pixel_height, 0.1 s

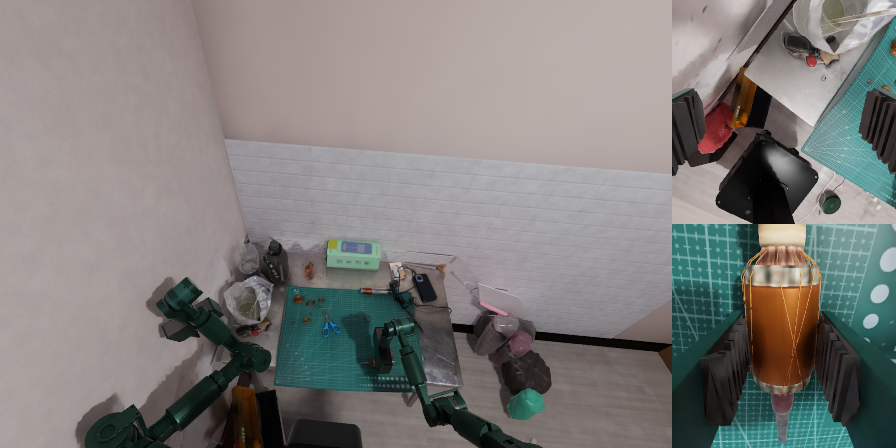R 225 1332 498, 0 100 0, 6 0 -100, 32. L -398 1021 493, 4 95 30, 82 -21 54, 80. Camera 1364, 3 72 70, 100 -4 0

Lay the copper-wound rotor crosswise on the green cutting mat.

R378362032500500500468 L209326343500500500500
